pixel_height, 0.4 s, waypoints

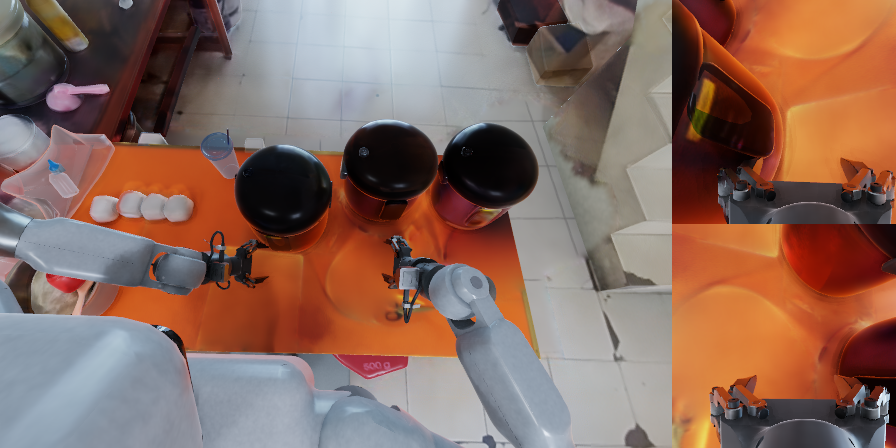R 151 789 225, -26 87 43, 4 -43 90, 88. L -181 873 235, 50 81 31, -6 38 -92, 88. Camera 931, 2 92 38, 100 -2 0

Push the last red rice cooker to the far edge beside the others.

R384258143500500500501 L270251064505498500502
